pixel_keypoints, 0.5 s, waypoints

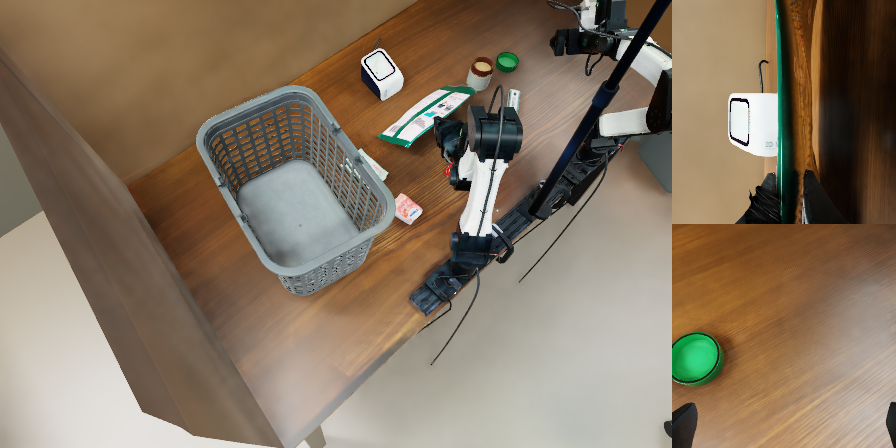R 655 -512 1432, -8 -35 93, 99 -11 4, 100. L 283 -283 1417, -28 -71 65, 19 62 76, 12. Camera 1194, -1 -46 -89

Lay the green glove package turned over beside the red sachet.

R756229500711230500754224500 L619398505601366506599356511
